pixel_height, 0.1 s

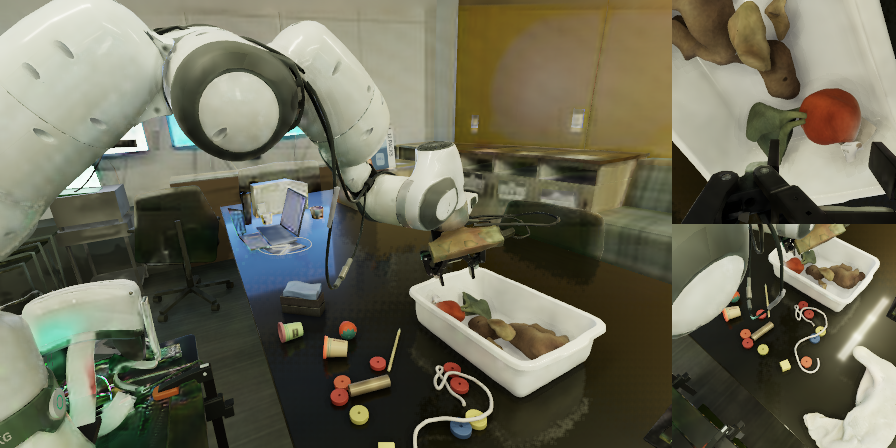R 265 383 720, 25 94 23, -97 24 6, 68. Camera 555, -2 30 95, 100 7 0

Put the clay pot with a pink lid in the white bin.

R438277176499515507500
